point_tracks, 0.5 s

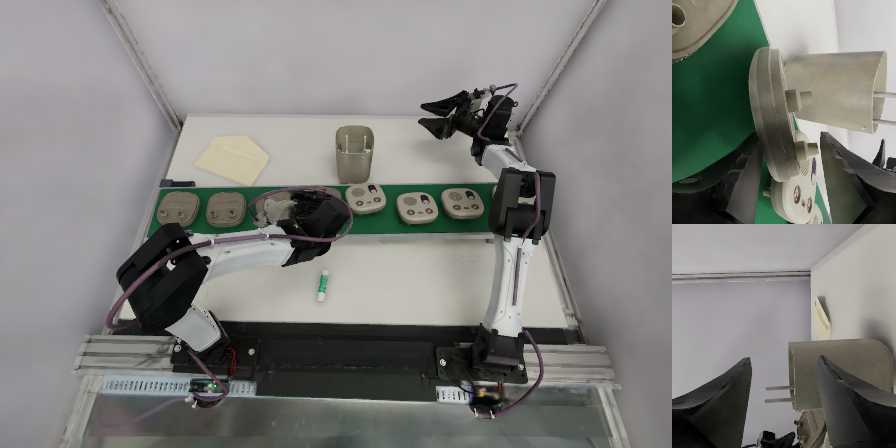R 249 -309 950, -75 -54 38, 7 51 86, 48. L -43 -60 862, -20 -55 81, 24 -83 -51, 44. Camera 844, -1 -50 -87
0: (463.8, 132.0, 0.904)
1: (427.1, 103.5, 0.921)
2: (423.5, 122.6, 0.979)
10: (327.5, 227.1, 0.765)
11: (321.7, 189.3, 0.845)
12: (316.2, 211.2, 0.878)

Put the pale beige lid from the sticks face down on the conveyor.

0: (456.6, 154.9, 0.826)
1: (411.0, 133.3, 0.857)
2: (422.9, 132.9, 0.904)
10: (323.7, 245.5, 0.769)
11: (318.9, 205.6, 0.849)
12: (313.0, 228.0, 0.883)
